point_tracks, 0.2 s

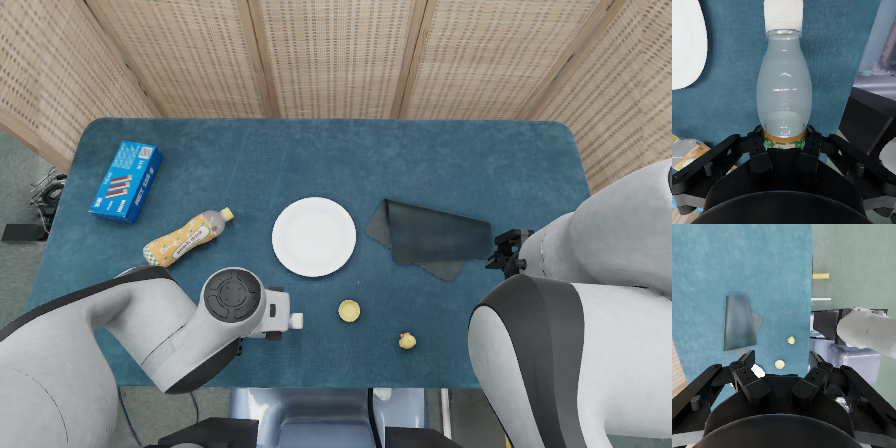R 228 104 520, -2 36 93, -6 93 -36, 85. L -202 201 753, -23 34 91, 0 94 -35, 54. Camera 844, 1 -36 -93
0: (541.8, 278.0, 0.408)
1: (492.6, 261.5, 0.539)
2: (500.1, 335.5, 0.501)
10: (236.7, 314.4, 0.644)
11: (236.2, 340.3, 0.740)
12: (239.5, 303.1, 0.766)

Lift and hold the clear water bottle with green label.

10: (234.2, 318.5, 0.636)
11: (234.4, 333.9, 0.738)
12: (236.1, 316.3, 0.751)
